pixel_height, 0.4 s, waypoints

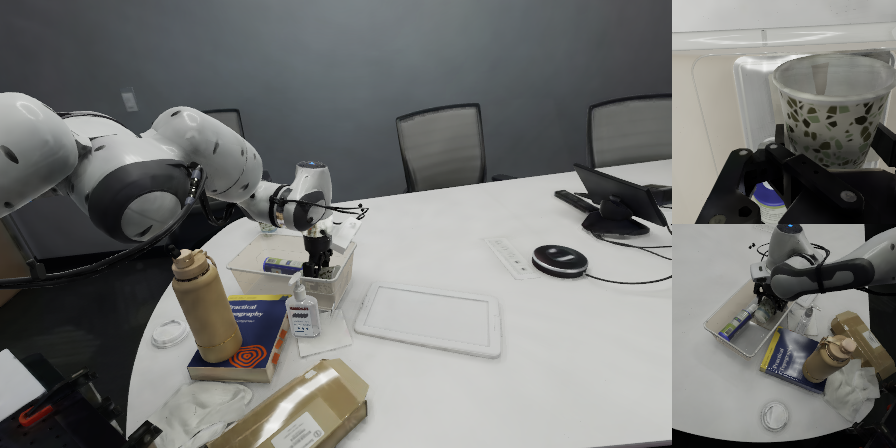R -106 591 817, -6 100 6, -37 3 -93, 76. Camera 634, -5 46 89, 99 10 0

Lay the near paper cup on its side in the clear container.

R321278042501500498511
